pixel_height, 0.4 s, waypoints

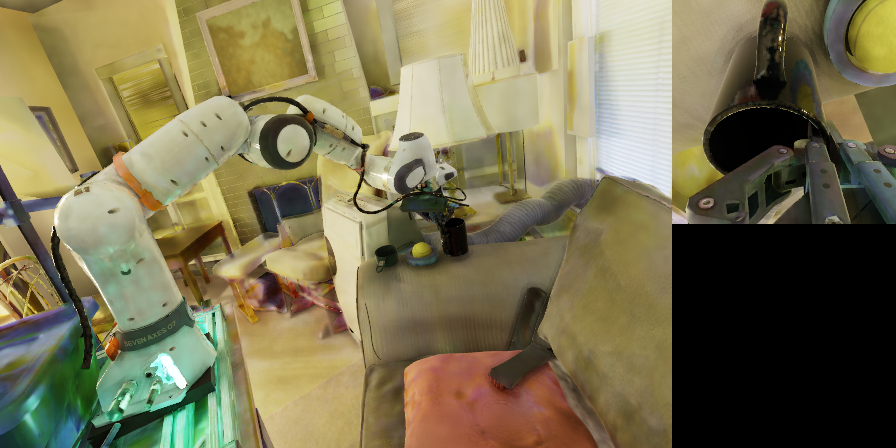R 247 456 1029, 19 95 26, -81 0 58, 7. Camera 801, -8 33 94, 97 24 0

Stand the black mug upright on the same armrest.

R442230329500500500493
